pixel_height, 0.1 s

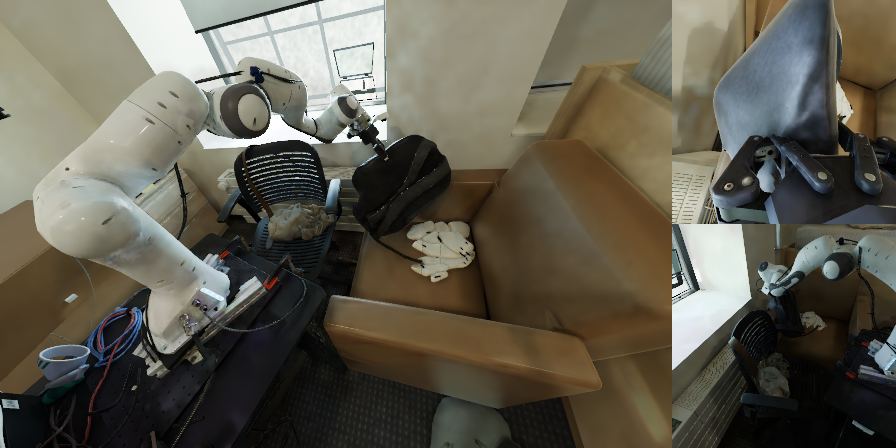R 139 503 820, 55 79 -26, -8 -26 -96, 66. Camera 543, -13 71 69, 98 18 0

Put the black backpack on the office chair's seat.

R392149106495500499460
